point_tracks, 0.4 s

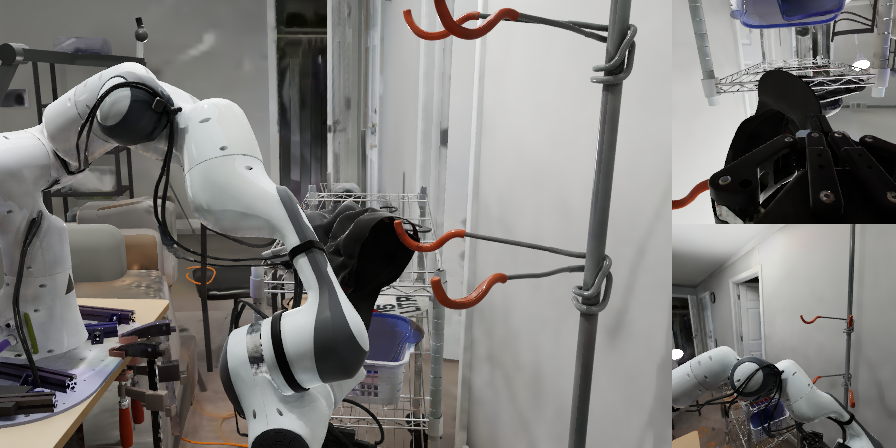R -18 198 1076, 13 -19 97, -99 -10 12, 4. Camera 417, 0 -97 -23
0: (312.9, 372.9, 0.959)
1: (332.2, 343.7, 1.074)
2: (317.9, 342.0, 1.077)

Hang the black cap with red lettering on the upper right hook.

0: (314.0, 380.8, 0.963)
1: (332.6, 350.7, 1.078)
2: (320.6, 348.9, 1.080)
